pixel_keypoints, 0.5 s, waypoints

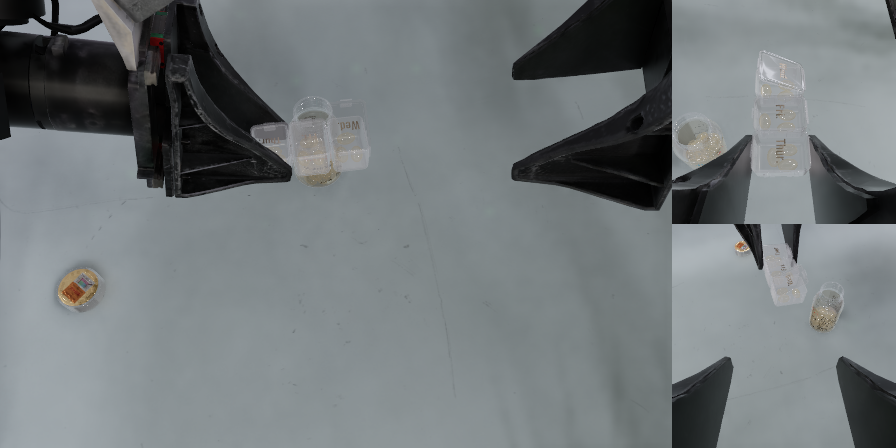R 122 -71 328, -96 -2 29, 16 -87 46, 76. L -45 -59 386, 97 4 22, 11 78 -61, 38. Camera 459, -3 -48 -88

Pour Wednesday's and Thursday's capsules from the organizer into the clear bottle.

R903332490718439497718251503 L250316518424351541423339493
